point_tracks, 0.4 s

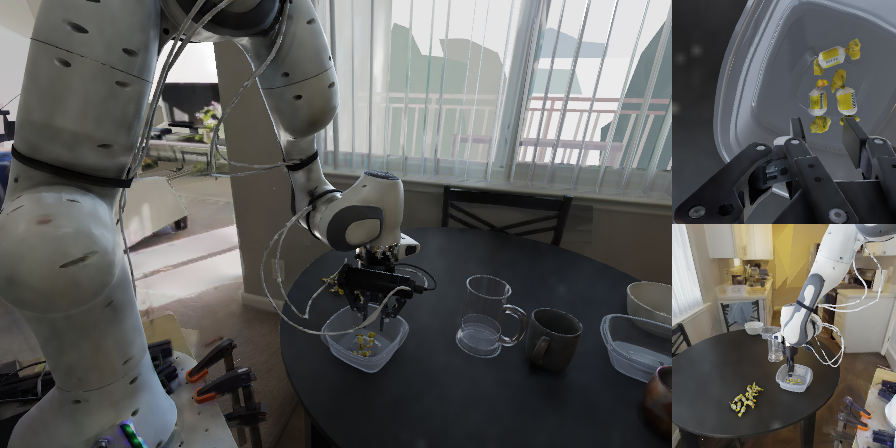R 84 222 811, 0 91 41, -96 -11 25, 34. Camera 584, 0 -92 -40
0: (376.3, 277.6, 0.762)
1: (385.9, 325.6, 0.804)
2: (361.8, 321.1, 0.818)

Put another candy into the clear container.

0: (372.6, 245.5, 0.800)
1: (381.7, 293.8, 0.840)
2: (359.3, 289.3, 0.856)
